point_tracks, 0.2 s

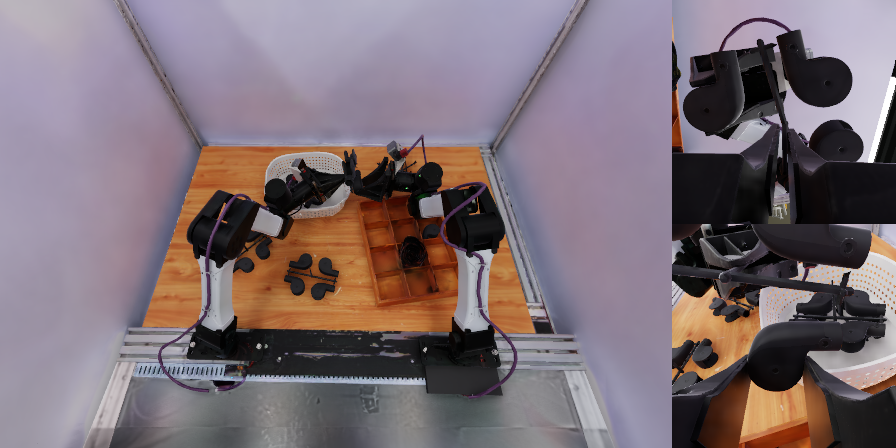R 74 -112 880, -99 -12 -2, 7 -72 69, 40. L 14 -133 832, 82 -56 10, -29 -56 -77, 4. Camera 853, -2 -51 -86
0: (400.2, 191.2, 0.882)
1: (360.5, 193.0, 0.859)
2: (360.8, 180.3, 0.900)
10: (305.7, 200.5, 0.820)
11: (339.7, 174.3, 0.823)
12: (342.0, 180.0, 0.841)

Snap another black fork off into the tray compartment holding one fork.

0: (412.7, 201.1, 0.889)
1: (372.8, 199.3, 0.900)
2: (373.4, 195.2, 0.914)
10: (305.1, 199.7, 0.817)
11: (338.7, 172.6, 0.817)
12: (340.9, 177.2, 0.833)
